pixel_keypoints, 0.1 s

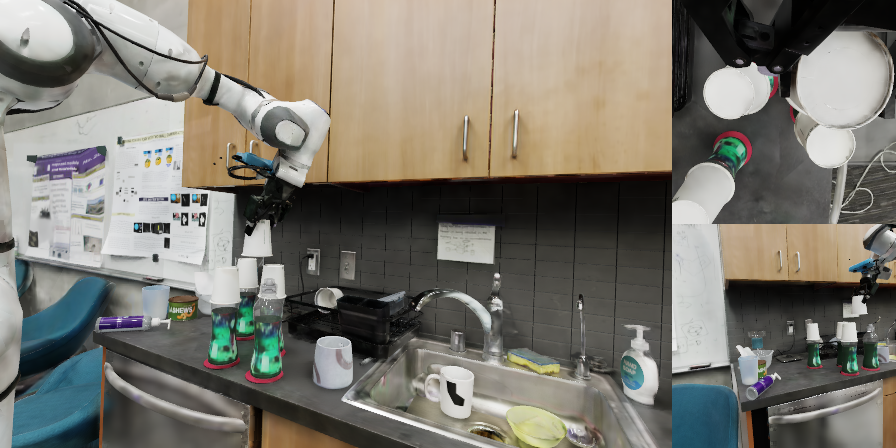R -202 20 837, -48 84 24, -48 -2 -88, 62. Camera 499, 4 -100 0

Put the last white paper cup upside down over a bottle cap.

R453456469443517475420518463
